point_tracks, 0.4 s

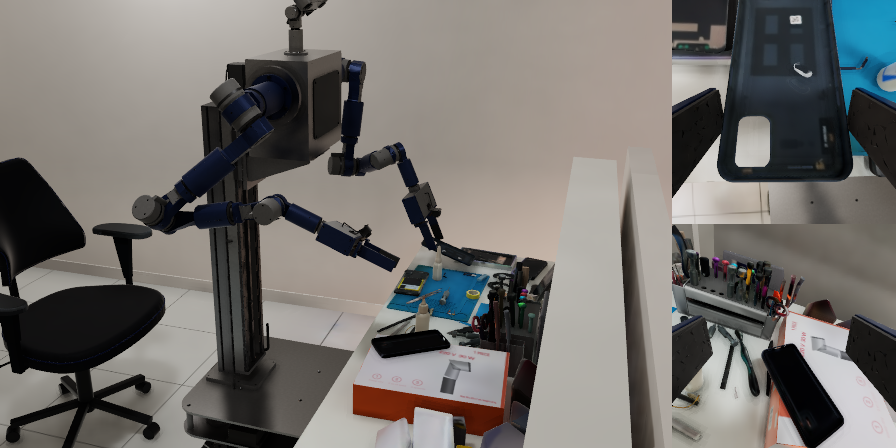R 127 90 1619, 88 45 -15, -18 4 -98, 86. L 309 52 2178, 38 91 18, -37 33 -87, 77. Base. Camera 876, 0 -94 -34
0: (345.1, 239.6, 1.636)
1: (393.2, 260.8, 1.671)
2: (388.5, 265.0, 1.567)
10: (421.1, 205.7, 2.156)
11: (431.0, 246.3, 2.136)
12: (438.8, 235.3, 2.220)
base: (0.000, 0.000, 0.000)

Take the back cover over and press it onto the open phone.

0: (345.1, 239.6, 1.636)
1: (393.2, 260.8, 1.671)
2: (388.4, 265.0, 1.567)
10: (430.2, 194.9, 2.128)
11: (431.5, 237.0, 2.124)
12: (437.3, 226.6, 2.205)
base: (0.000, 0.000, -0.001)
